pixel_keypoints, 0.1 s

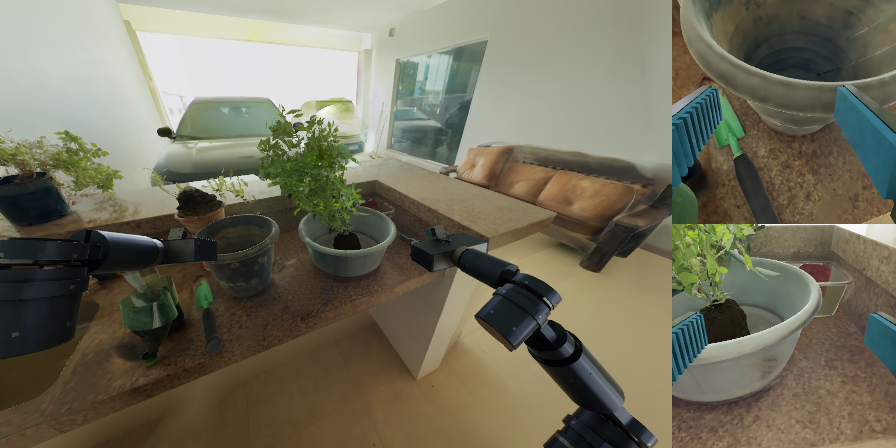R 239 35 632, -29 -25 92, 95 -16 25, 80. L -338 76 530, -8 16 98, 99 -8 9, 56. Base. Camera 589, 0 -86 -51

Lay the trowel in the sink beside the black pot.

R611539500 L335580462377571475346581456 B500500500
